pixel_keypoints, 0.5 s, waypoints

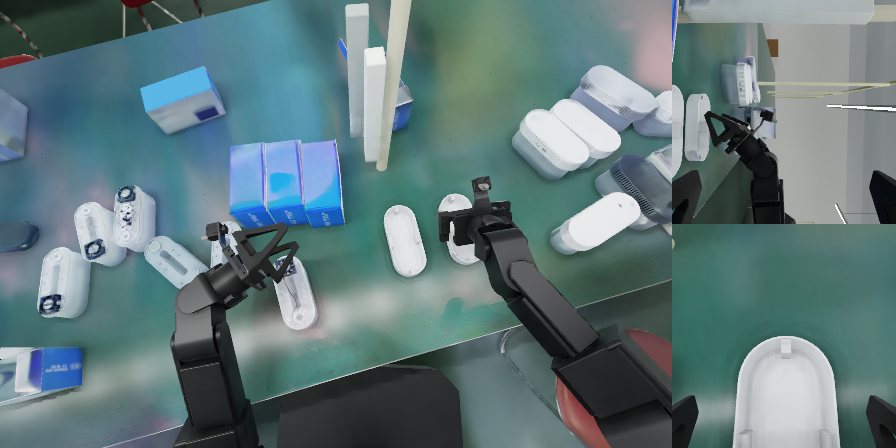R 281 -28 734, -5 -40 92, 99 -17 -2, 99. L -85 26 563, 79 -59 16, -7 -34 -94, 99. Camera 763, -6 -34 -94

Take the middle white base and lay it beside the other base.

R665528413605489418665473419 L392588500443505495457537504
